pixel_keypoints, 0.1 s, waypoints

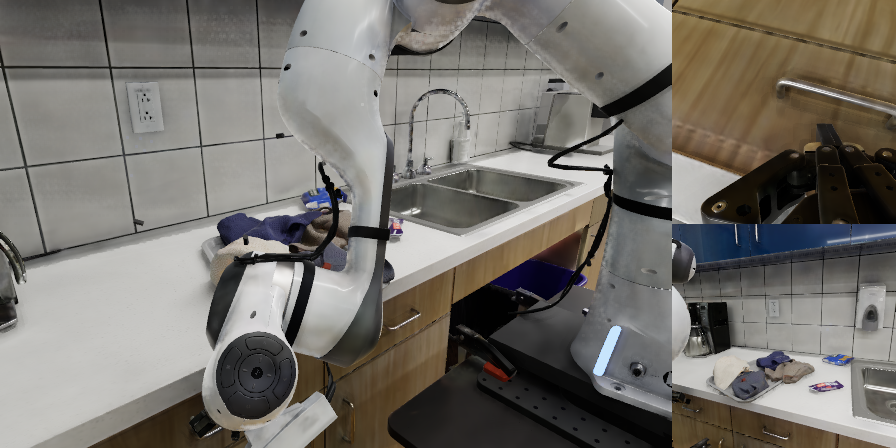R -162 269 679, -28 41 87, -71 52 -47, 0. Camera 397, 0 -95 -32

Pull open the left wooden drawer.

R394762537395767529384782529
